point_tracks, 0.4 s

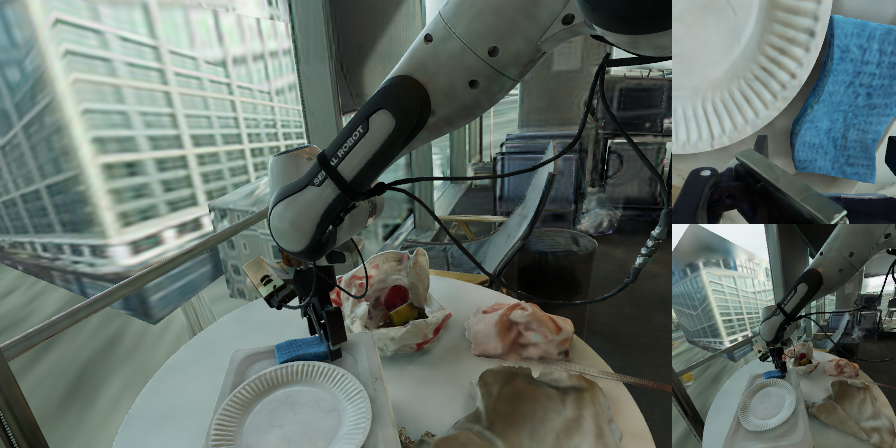R -20 215 700, 13 94 31, -43 -23 87, 82. Camera 602, -12 -94 -33
0: (314.7, 284.9, 0.663)
1: (337.5, 361.0, 0.655)
2: (313.8, 332.1, 0.745)

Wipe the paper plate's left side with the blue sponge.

0: (313.8, 288.4, 0.668)
1: (328.5, 354.8, 0.688)
2: (317.5, 340.5, 0.730)
